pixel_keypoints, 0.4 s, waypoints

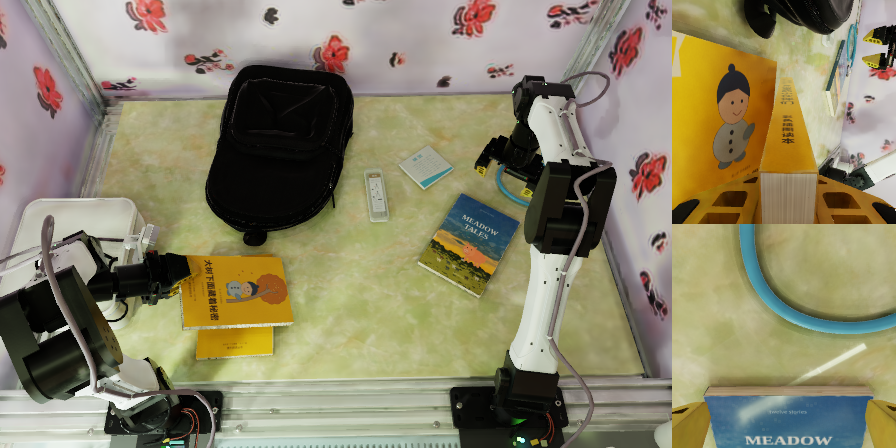R 358 -91 1066, -1 51 86, 84 47 -27, 79. L -263 91 921, 82 -7 57, 45 -54 -71, 16. Camera 942, 0 -51 -86

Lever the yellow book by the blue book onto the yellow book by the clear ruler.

R676409538638440536682474535 L291590515363569513351593532
